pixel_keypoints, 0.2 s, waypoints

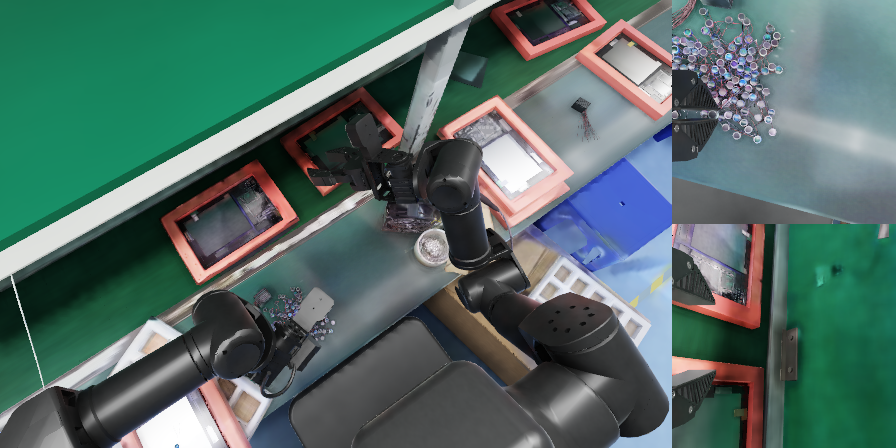R -36 -141 852, -67 -19 72, 64 -65 42, 62. L -68 260 816, 6 23 97, 76 62 -19, 8. Camera 924, 0 -32 -95

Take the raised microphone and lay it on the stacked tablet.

R520415479476423486488409471 L456666486471657491464648489
